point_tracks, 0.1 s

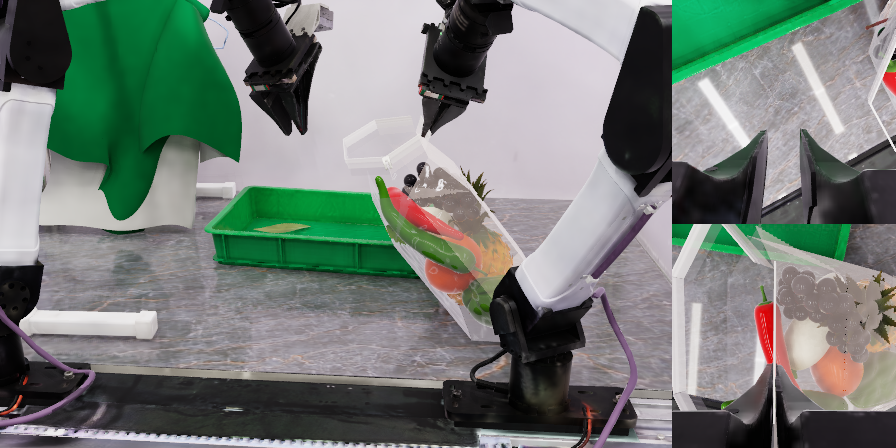R 116 -126 962, -19 41 89, 97 24 10, 1. L -56 -140 1055, 40 65 65, 83 4 -56, 19. Camera 489, 0 -94 -35
0: (461.6, 65.5, 0.855)
1: (421.1, 120.6, 0.961)
2: (437.4, 124.9, 0.963)
10: (253.5, 52.6, 0.978)
11: (306.6, 121.3, 1.044)
12: (283.6, 122.3, 1.066)

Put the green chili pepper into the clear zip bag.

0: (461.6, 65.5, 0.855)
1: (421.6, 120.8, 0.961)
2: (436.9, 124.8, 0.963)
10: (257.6, 43.4, 0.932)
11: (337.2, 102.4, 0.966)
12: (316.7, 115.6, 0.993)
